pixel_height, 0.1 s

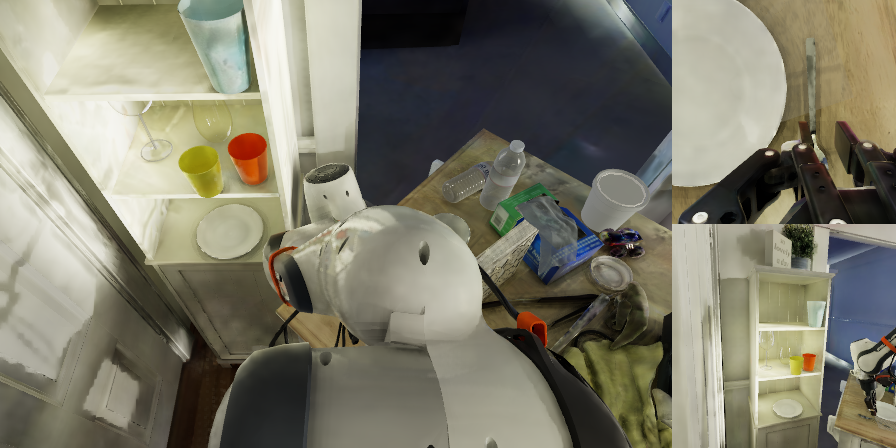R 56 795 362, 22 95 -23, -81 4 -59, 24. Camera 922, 0 81 59, 100 0 0

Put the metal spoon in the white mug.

R364318104503501496499
